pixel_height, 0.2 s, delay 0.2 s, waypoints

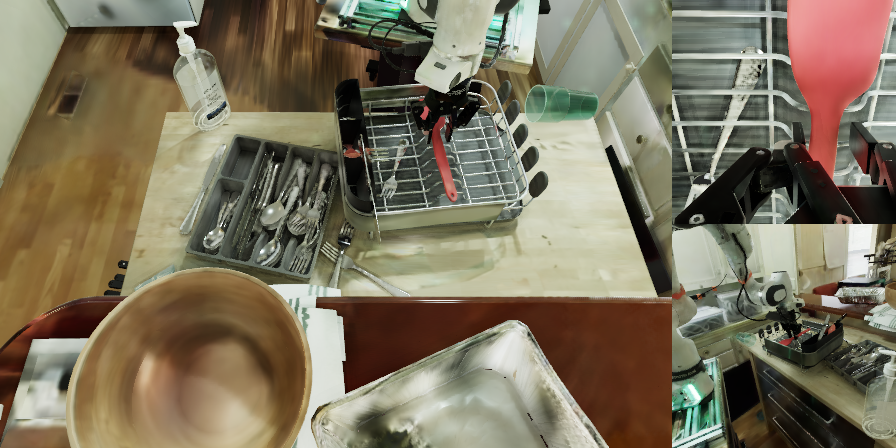R 212 721 595, 2 99 -13, 99 0 10, 36. Camera 818, -1 88 47, 100 1 0

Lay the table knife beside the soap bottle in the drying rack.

R419107169499535495499
